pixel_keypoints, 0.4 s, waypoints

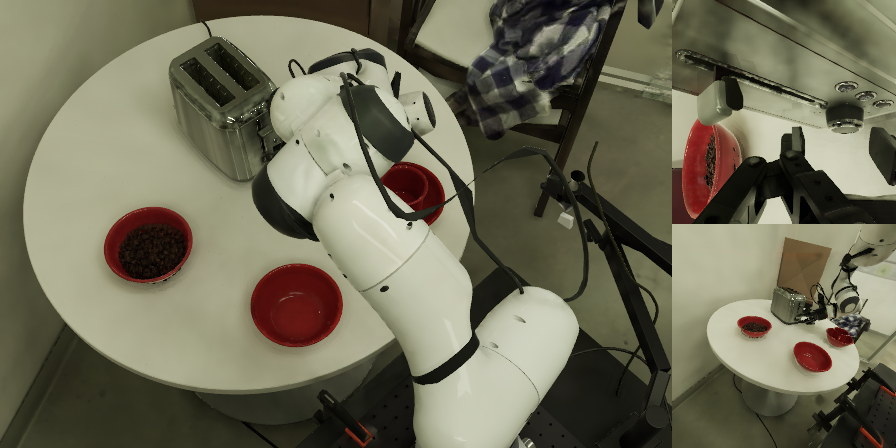R -123 -119 1528, -85 24 48, 51 10 85, 51. Camera 1295, -1 -52 -85

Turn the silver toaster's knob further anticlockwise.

R487385507434409521440412493
